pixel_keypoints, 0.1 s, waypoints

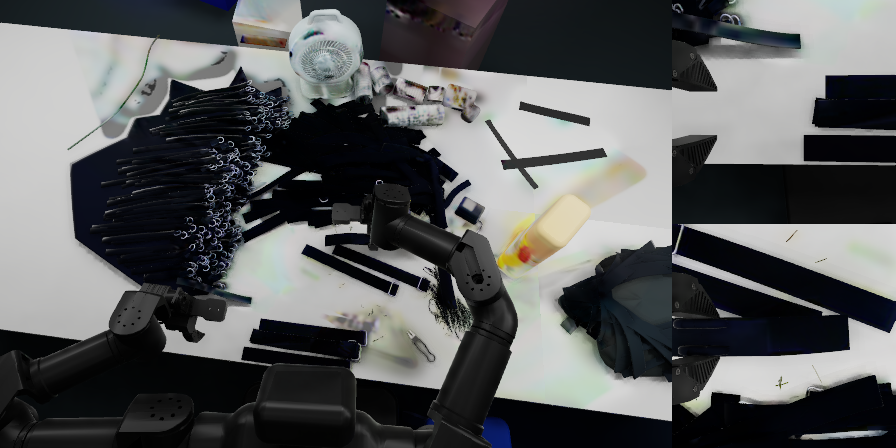R 111 45 1272, -1 39 92, 6 -92 39, 35. L -361 269 1138, 0 39 92, -14 91 -38, 42. Camera 1267, 1 -39 -92

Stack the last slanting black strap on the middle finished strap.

R541499499537527504537518493 L353637501364665502369634500
